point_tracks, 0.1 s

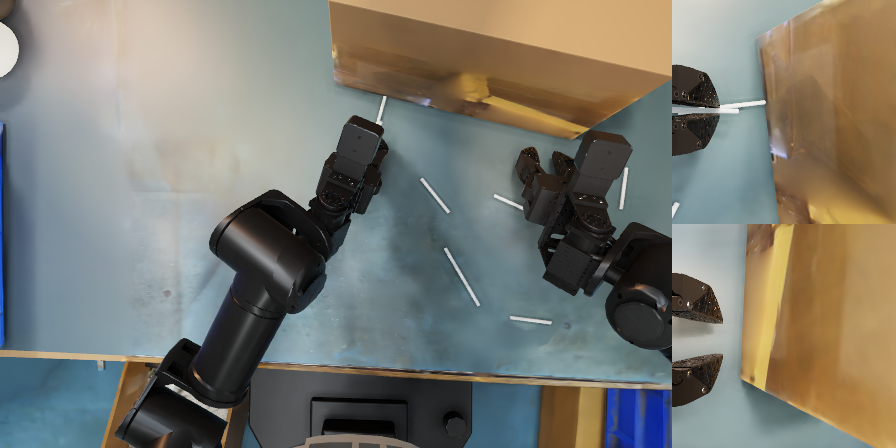R 329 -110 811, 17 -58 80, 98 20 -7, 31. L 62 -140 845, 32 -59 74, 91 40 -7, 4. Camera 871, -5 -5 -100
0: (557.0, 195.1, 0.716)
1: (527.8, 151.6, 0.813)
2: (560.1, 157.7, 0.810)
10: (352.0, 176.8, 0.756)
11: (380.1, 141.9, 0.844)
12: (366.7, 136.2, 0.846)

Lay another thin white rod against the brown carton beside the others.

0: (580.8, 204.6, 0.716)
1: (548.7, 158.9, 0.813)
2: (582.0, 165.2, 0.809)
10: (358.1, 170.4, 0.754)
11: (382.9, 134.2, 0.843)
12: (371.6, 129.8, 0.844)
